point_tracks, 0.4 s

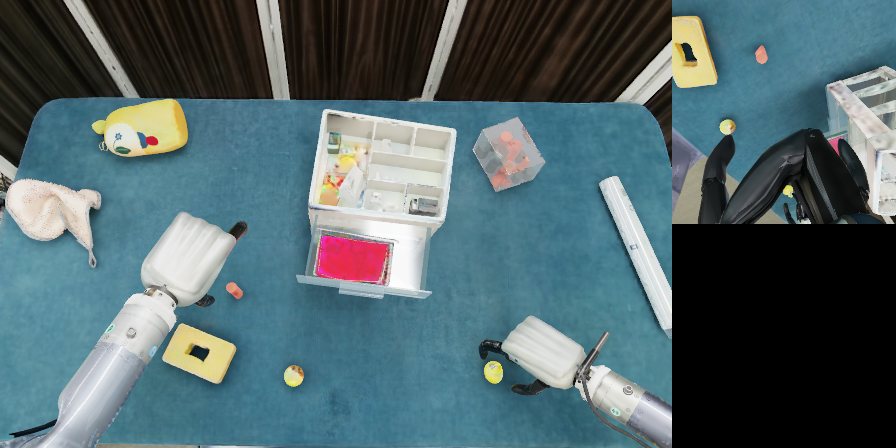R 278 247 773, -51 68 53, -66 -70 26, 58, tips -30 90 120, -43 137 134, -38 81 81, -50 80 67, -57 81 48. L -161 58 653, 32 28 90, 40 -91 14, 95, tips 21 73 137, 31 154 143, 32 78 86, 43 79 71, 57 78 60. Camera 863, 0 -36 -93
0: (555.6, 331.3, 0.709)
1: (519.1, 389.3, 0.763)
2: (484.1, 353.0, 0.783)
3: (-0.030, 0.090, 0.120)
4: (-0.043, 0.137, 0.134)
5: (-0.038, 0.081, 0.081)
6: (-0.050, 0.080, 0.067)
7: (-0.057, 0.081, 0.048)
10: (167.4, 244.5, 0.545)
11: (240.2, 228.3, 0.661)
12: (205.0, 302.5, 0.645)
13: (0.021, 0.073, 0.137)
14: (0.031, 0.154, 0.143)
15: (0.032, 0.078, 0.086)
16: (0.043, 0.079, 0.071)
17: (0.057, 0.078, 0.060)

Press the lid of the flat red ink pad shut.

0: (555.0, 331.3, 0.709)
1: (517.8, 388.5, 0.763)
2: (484.4, 354.0, 0.782)
10: (279.7, 205.7, 0.544)
11: (325.2, 216.4, 0.666)
12: (276.9, 279.9, 0.632)
